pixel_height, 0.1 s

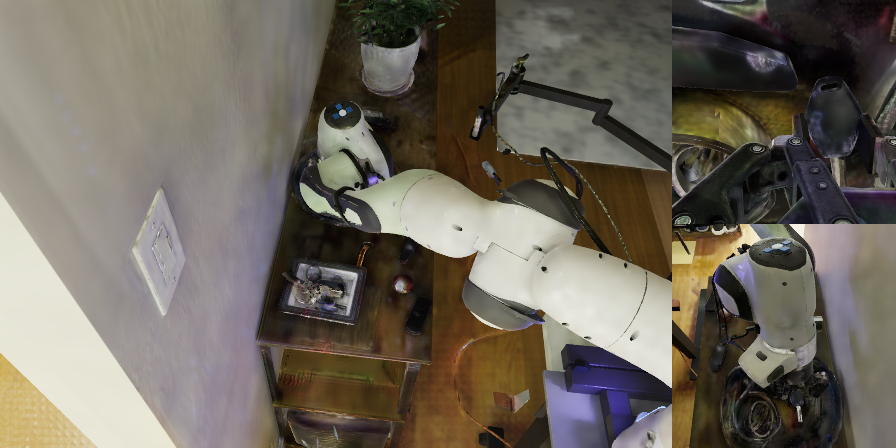R -1 1005 938, -4 93 36, -97 -13 22, 35. Camera 1046, 0 78 63, 100 0 0

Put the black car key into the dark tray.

R333184030500499501470
